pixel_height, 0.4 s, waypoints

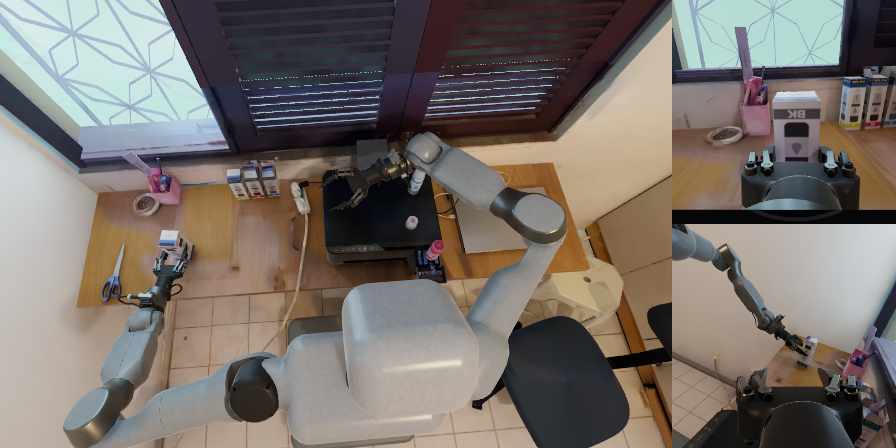R -31 950 481, -88 34 -32, -41 -24 88, 75. L -556 1196 414, 4 26 96, 100 0 -4, 58. Camera 1284, 0 92 39, 100 0 0

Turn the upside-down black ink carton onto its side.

R327198335500500500501 L178245109476523524496
